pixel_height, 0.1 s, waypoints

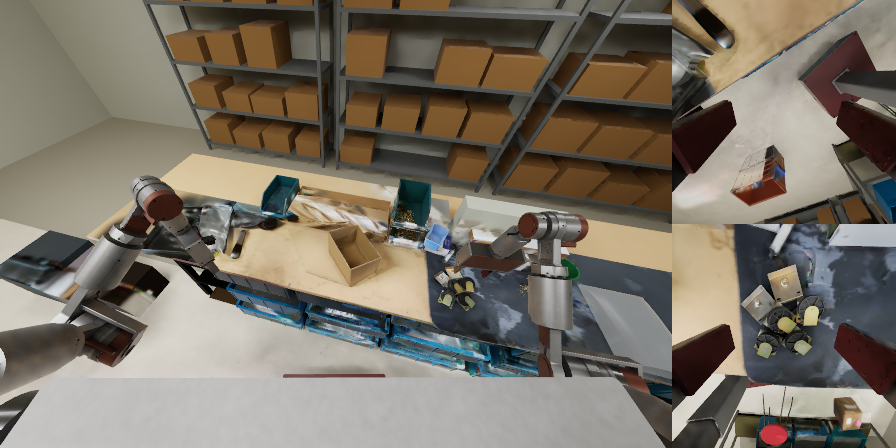R 464 684 398, 2 99 17, 99 0 -16, 84. L -411 631 401, 4 100 -1, 72 -3 -69, 84. Base. Camera 830, 0 74 67, 100 -1 0

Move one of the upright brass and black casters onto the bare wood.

R468273136502509500500 L208261199 B500500500
